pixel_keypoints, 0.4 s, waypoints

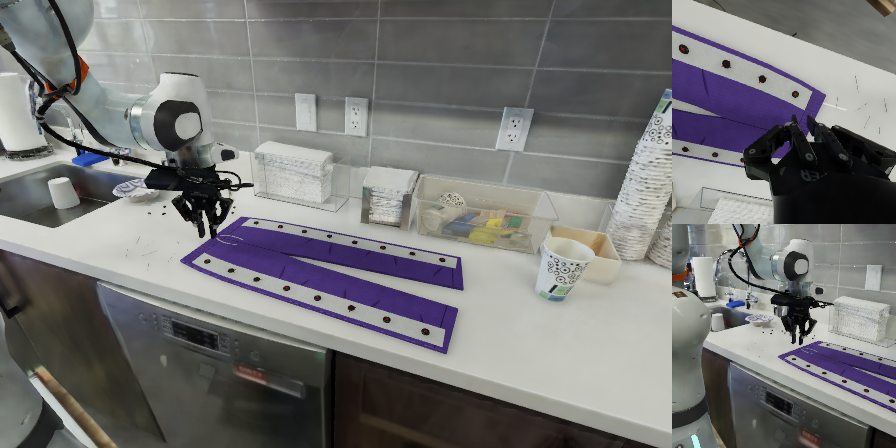R -304 20 813, -3 88 47, -100 -7 6, 24. Camera 481, 1 -87 -49

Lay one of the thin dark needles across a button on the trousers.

R324457496344527499328526497
